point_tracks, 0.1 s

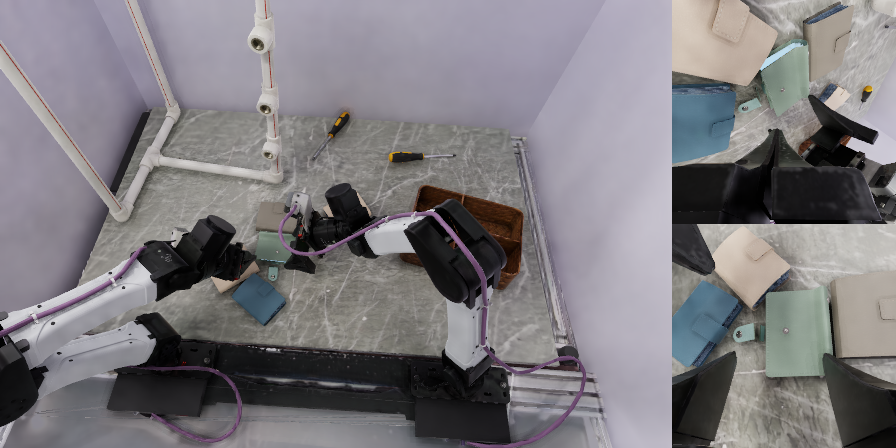R -103 56 962, -90 16 40, 13 -79 60, 88. L -191 71 895, 15 -8 98, 24 -96 -12, 0. Camera 910, 2 -52 -85
0: (338.2, 240.8, 0.914)
1: (287.3, 267.7, 0.929)
2: (296.2, 229.7, 0.994)
10: (225.5, 266.6, 0.777)
11: (249.6, 252.1, 0.894)
12: (247.6, 260.8, 0.896)

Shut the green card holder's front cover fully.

0: (340.9, 237.8, 0.922)
1: (292.8, 266.5, 0.946)
2: (300.1, 227.6, 1.006)
10: (225.5, 266.5, 0.777)
11: (249.6, 252.0, 0.894)
12: (247.6, 260.8, 0.896)
